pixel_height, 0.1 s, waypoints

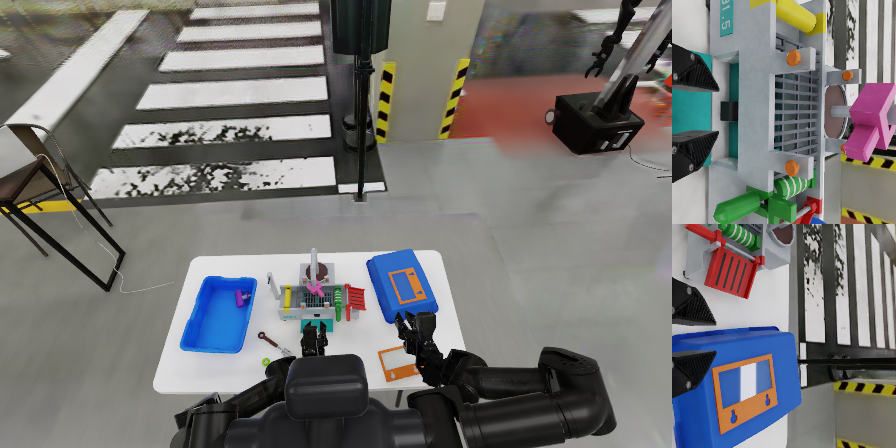R 209 1068 464, -14 54 83, 99 6 12, 22. L -102 1220 498, -1 52 86, 100 -1 1, 34. Camera 1304, -2 77 64, 100 2 0

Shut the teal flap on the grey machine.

R403317236500500500499 L316326083499500499501
